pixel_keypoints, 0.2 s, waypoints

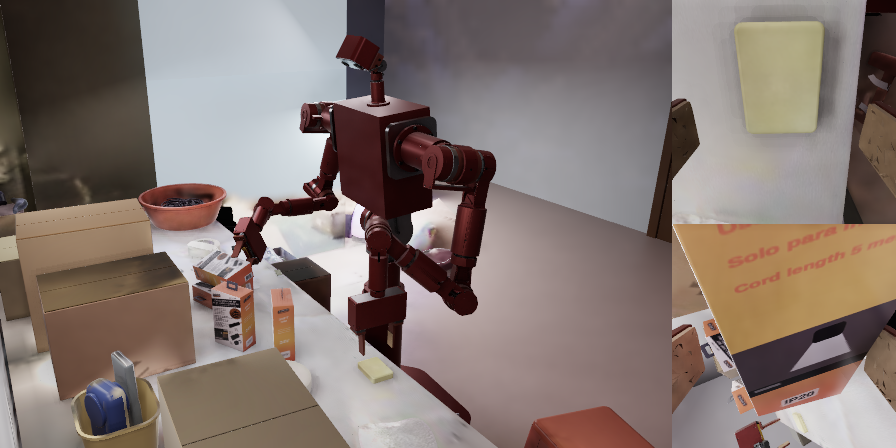R -303 125 1930, -20 69 -70, 29 72 63, 74. L 102 304 1520, 0 94 34, 90 -15 40, 74. Base. Head 0 60. Camera 889, 0 -94 -34

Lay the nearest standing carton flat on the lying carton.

R419516500402542501414570502 L541617500556674500524687500 B500500500 E500500
